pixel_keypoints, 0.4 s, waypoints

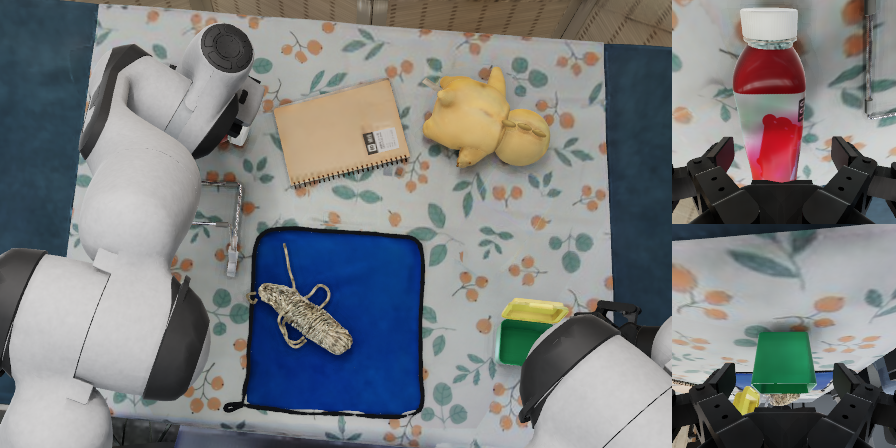R 366 193 1286, -76 7 65, -12 96 -24, 85. L -248 -183 1366, -34 12 93, -33 91 -24, 85. Camera 1356, 0 -23 -97

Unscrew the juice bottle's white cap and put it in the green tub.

R838653448761601458757707457 L361305529338372529361294526
